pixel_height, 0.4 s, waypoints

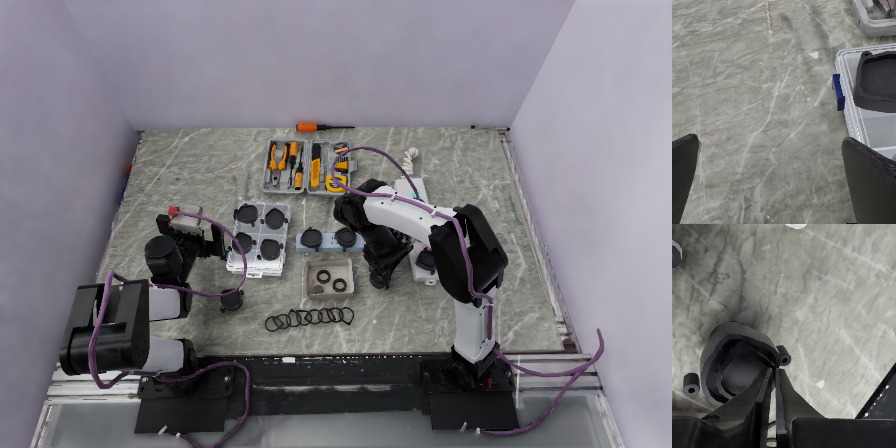R 131 892 404, 44 89 -10, 45 -32 -83, 3. L -312 863 523, 13 18 98, 99 7 -14, 88. Camera 953, 1 85 52, 100 -1 0

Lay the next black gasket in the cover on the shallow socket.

R385276060500499500497 L203226089500500500500
